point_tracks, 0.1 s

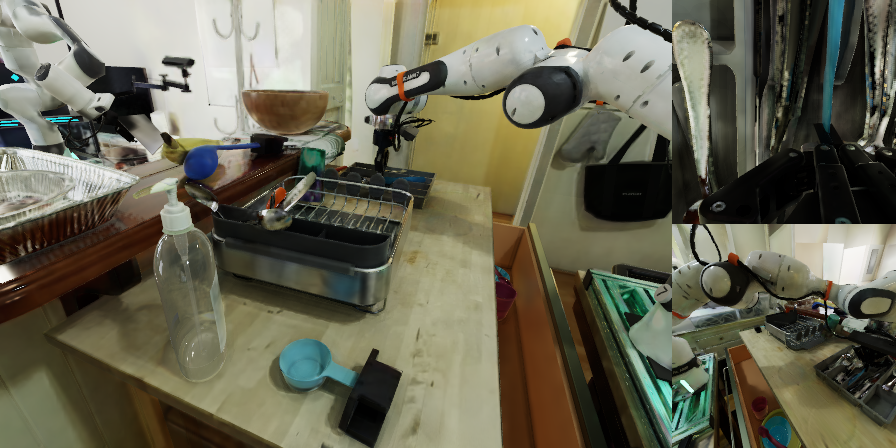R 150 -154 1106, -4 90 43, -32 40 -86, 3. Camera 387, 3 -89 -45
0: (383.8, 143.1, 1.054)
1: (380.7, 177.8, 1.116)
2: (379.3, 179.6, 1.096)

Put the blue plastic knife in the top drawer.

0: (384.6, 134.0, 1.040)
1: (381.6, 169.6, 1.101)
2: (380.4, 171.1, 1.083)
